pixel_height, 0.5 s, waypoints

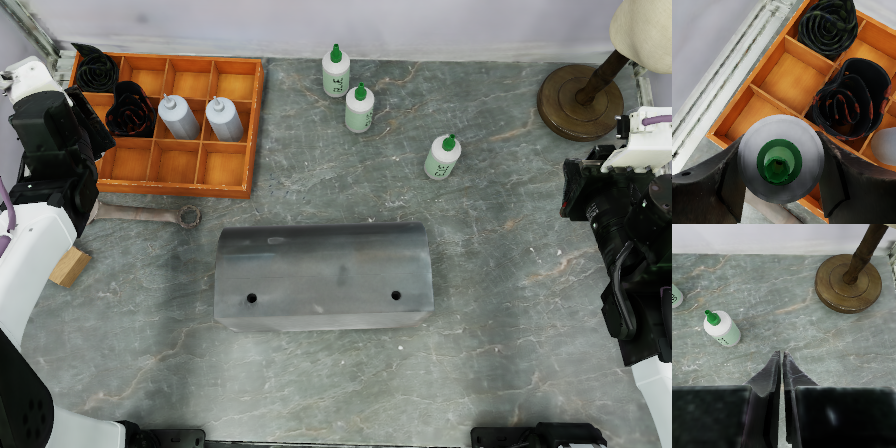R 310 603 265, 1 36 93, 100 -1 0, 0. L -414 717 369, -46 50 74, 86 2 52, 50. Camera 866, 0 96 29, 100 0 0

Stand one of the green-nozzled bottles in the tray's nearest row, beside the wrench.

R575164263 L050130135506486499459
